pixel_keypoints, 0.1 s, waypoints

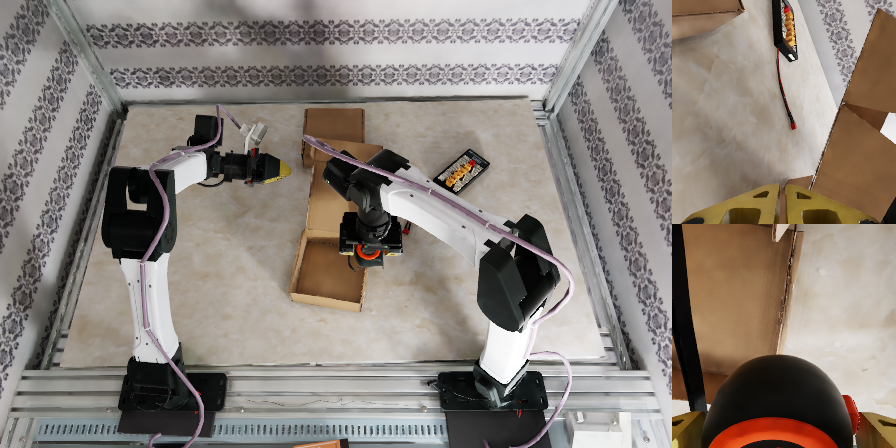R 65 52 923, 1 50 86, 100 2 -2, 60. L -111 -116 1053, 97 7 25, 25 -10 -96, 0. Camera 966, -2 -50 -87

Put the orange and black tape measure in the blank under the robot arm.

R509502493490548494528549493 L395414501451421501450423500
